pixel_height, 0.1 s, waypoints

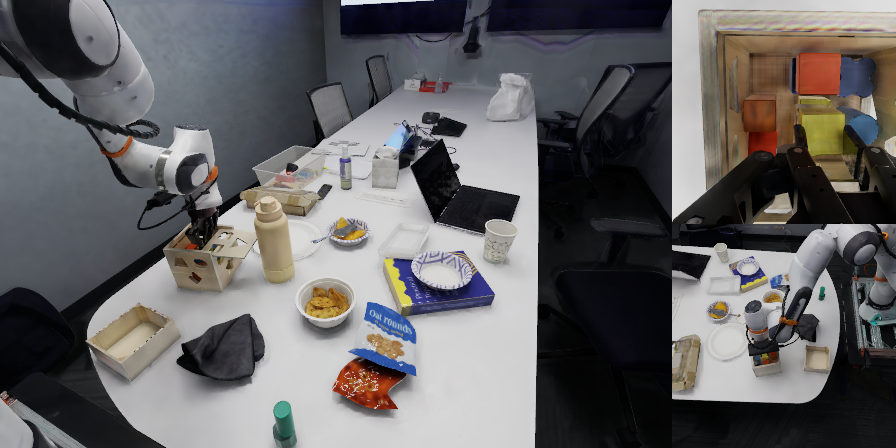R -399 537 770, -17 98 3, 19 0 98, 29. Camera 649, -2 53 85, 100 4 0

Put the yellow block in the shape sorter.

R205245114500499500471
